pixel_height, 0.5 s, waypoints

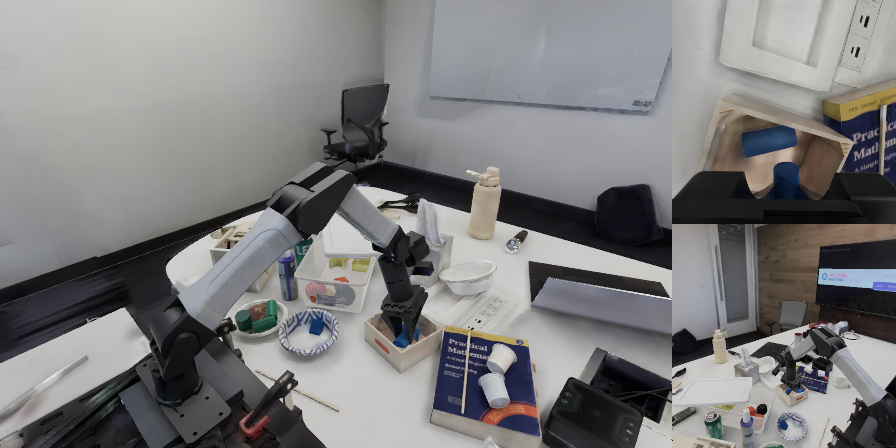R 133 615 640, 28 96 -8, 79 -27 -55, 26. Camera 663, -2 44 90, 100 4 0

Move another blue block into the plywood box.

R406344030499501496490
